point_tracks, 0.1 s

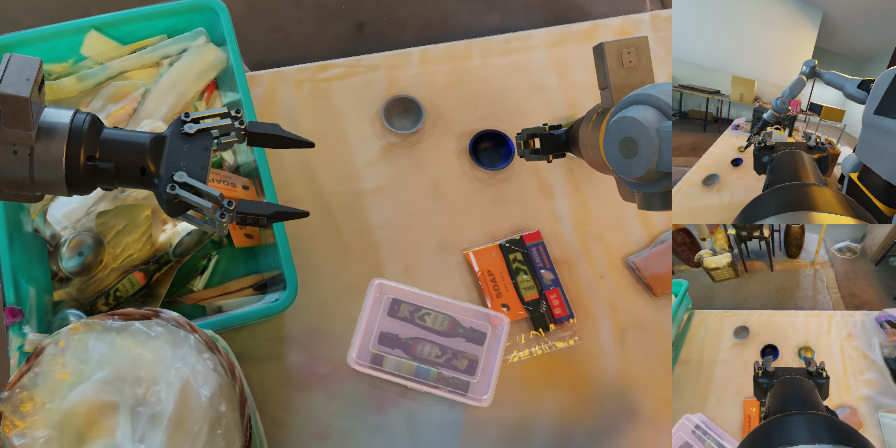R 253 -102 1001, -8 -10 99, 98 -16 6, 72. L -29 -39 721, 99 10 8, -4 82 -56, 73. Camera 975, 0 -38 -93
0: (588.5, 137.5, 0.882)
1: (512.5, 143.9, 0.998)
2: (587.8, 131.9, 1.004)
10: (160.7, 162.4, 0.712)
11: (298.9, 222.7, 0.695)
12: (305.9, 136.1, 0.747)

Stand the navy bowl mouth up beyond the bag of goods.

0: (633.8, 140.6, 0.852)
1: (549.5, 147.1, 0.968)
2: (627.2, 134.8, 0.974)
10: (160.7, 162.2, 0.712)
11: (298.8, 223.1, 0.695)
12: (306.0, 135.7, 0.747)
